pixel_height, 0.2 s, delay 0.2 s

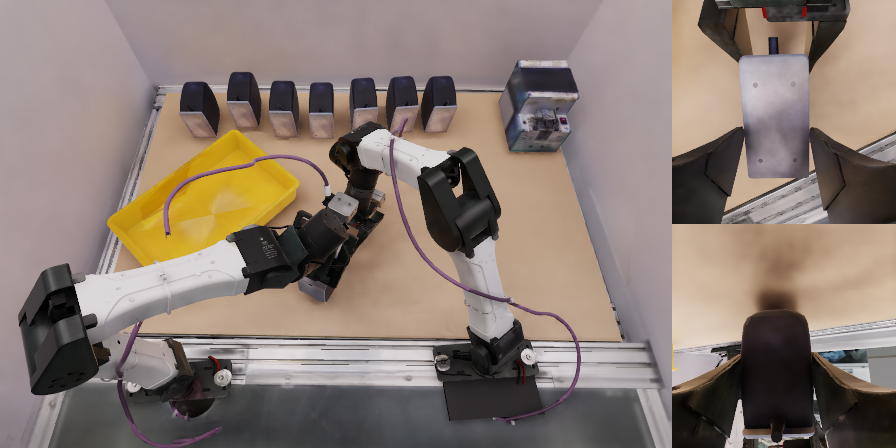R 0 780 367, -22 87 -45, 87 -3 -49, 61. L -33 713 307, 30 78 56, 87 1 -49, 61. Camera 842, -1 88 47, 100 1 0

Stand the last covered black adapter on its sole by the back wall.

R339245062500500500479 L322257130501501502512
